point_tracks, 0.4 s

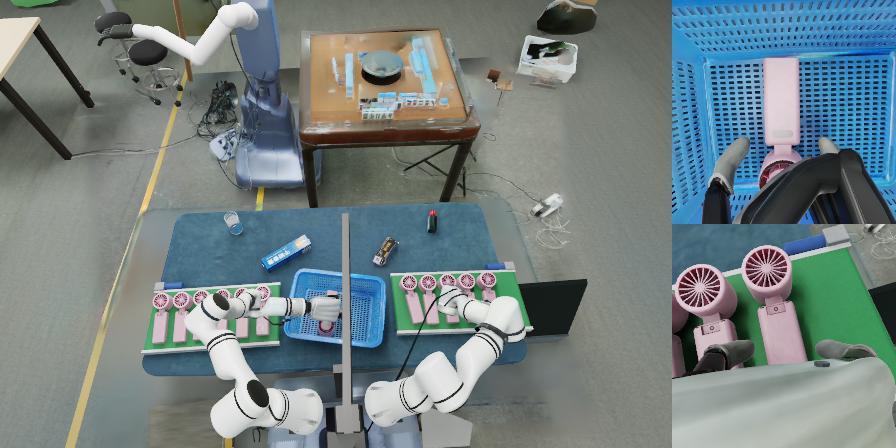R 573 290 1334, 9 -12 99, 98 20 -7, 56, tips -1 89 130, -12 132 155, -14 79 84, -31 80 76, -48 86 70. L -26 306 1356, 6 37 93, 98 13 -12, 65, tips 18 80 135, 33 140 146, 27 79 92, 41 82 80, 57 89 63. Camera 1394, -2 -54 -84
0: (508.2, 317.0, 1.216)
1: (485.3, 302.5, 1.337)
2: (506.6, 307.1, 1.332)
3: (-0.001, 0.089, 0.130)
4: (-0.012, 0.132, 0.155)
5: (-0.014, 0.079, 0.084)
6: (-0.031, 0.080, 0.076)
7: (-0.048, 0.086, 0.070)
10: (326.0, 302.2, 1.245)
11: (340.4, 309.7, 1.351)
12: (317.4, 306.1, 1.361)
13: (0.018, 0.080, 0.135)
14: (0.033, 0.140, 0.146)
15: (0.027, 0.079, 0.092)
16: (0.041, 0.082, 0.080)
17: (0.057, 0.089, 0.063)

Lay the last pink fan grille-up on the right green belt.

0: (507.9, 317.1, 1.216)
1: (484.0, 302.4, 1.337)
2: (507.2, 307.5, 1.332)
3: (-0.001, 0.089, 0.129)
10: (326.2, 303.1, 1.254)
11: (341.2, 310.6, 1.360)
12: (316.7, 306.8, 1.370)
16: (0.041, 0.082, 0.081)
